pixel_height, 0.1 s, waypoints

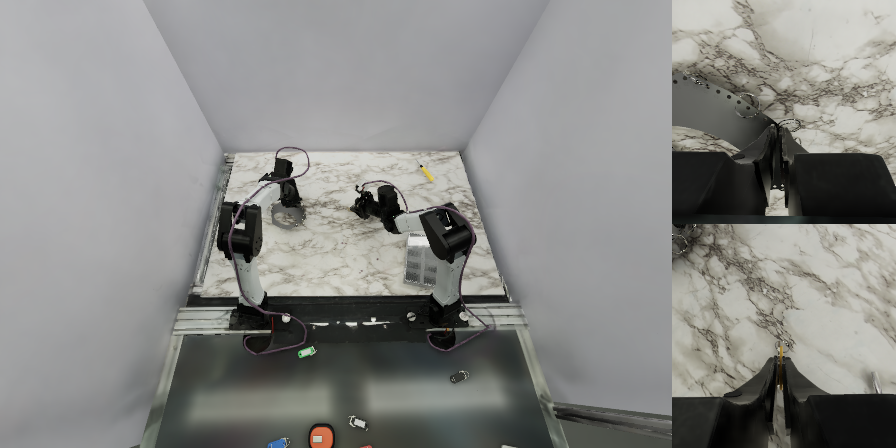R 73 903 596, -74 37 56, 60 -1 80, 3. L -155 899 610, 15 87 47, 94 -27 20, 3. Camera 952, 0 87 50, 100 0 0

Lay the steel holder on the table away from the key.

R353208044496500499497 L299205035494500511497
